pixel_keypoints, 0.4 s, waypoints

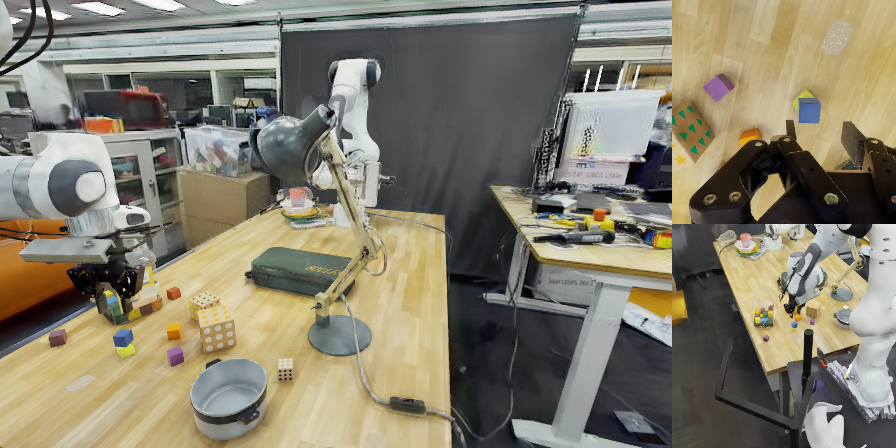R -453 172 679, -1 95 31, -100 -2 1, 46. Camera 498, 1 -95 -31

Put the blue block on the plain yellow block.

done
